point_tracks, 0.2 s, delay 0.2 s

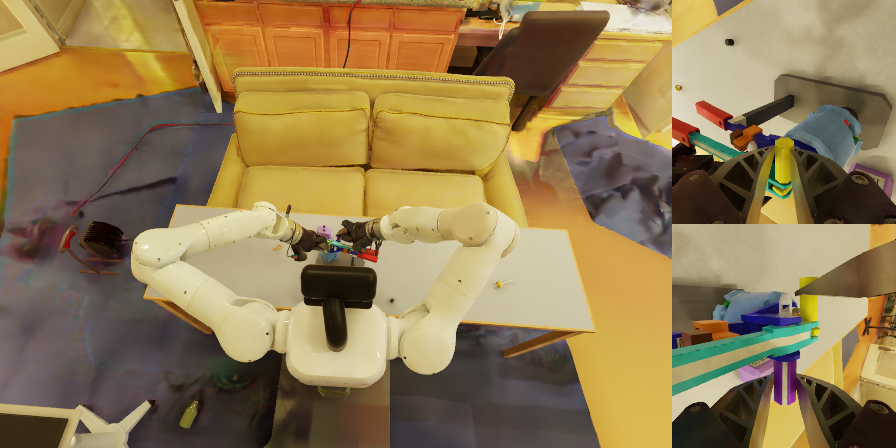R 19 42 1265, -67 15 72, -67 -53 -52, 15. L -37 88 1240, 64 34 69, -76 10 65, 12. Camera 1500, 0 -49 -87
0: (364.9, 230.8, 1.179)
1: (344.1, 237.6, 1.274)
2: (337.9, 232.8, 1.256)
10: (302.4, 237.7, 1.157)
11: (322.4, 248.4, 1.250)
12: (329.0, 247.9, 1.230)

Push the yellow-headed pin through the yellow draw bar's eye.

0: (364.8, 231.0, 1.178)
1: (342.7, 236.9, 1.270)
2: (339.1, 234.1, 1.260)
10: (302.3, 237.1, 1.157)
11: (321.1, 247.6, 1.255)
12: (330.1, 246.9, 1.227)
